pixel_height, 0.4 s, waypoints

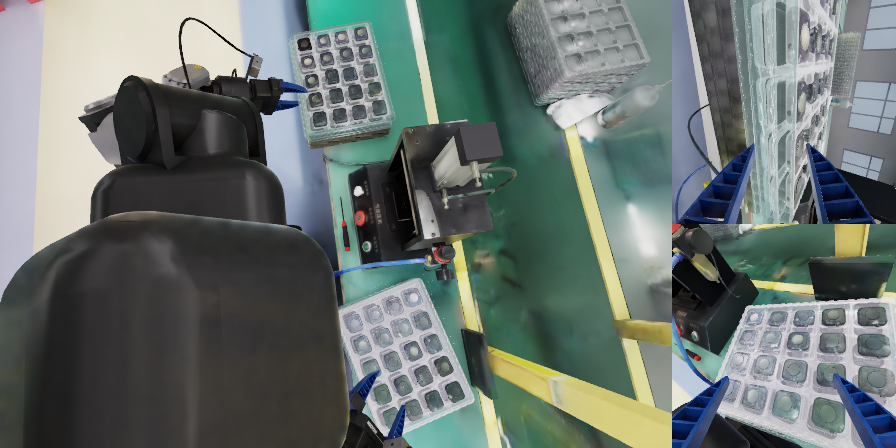R 111 762 -226, 51 59 63, 56 33 -76, 102. L -102 836 528, 88 42 23, 41 -91 10, 51. Camera 923, 0 98 19, 100 0 0

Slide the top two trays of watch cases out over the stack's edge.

R382382162510491509500 L299099085500500501449
